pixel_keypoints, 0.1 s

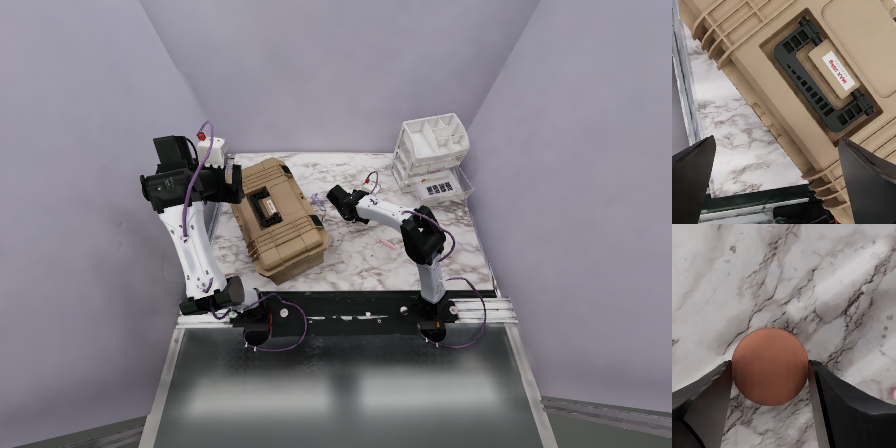R 108 -52 1041, 42 -22 88, 83 50 -27, 53. L -310 -94 719, 10 -26 96, 99 14 -7, 86. Camera 953, 1 -49 -87

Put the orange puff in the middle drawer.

R520485489521471490535479496 L366461500411455500373447500
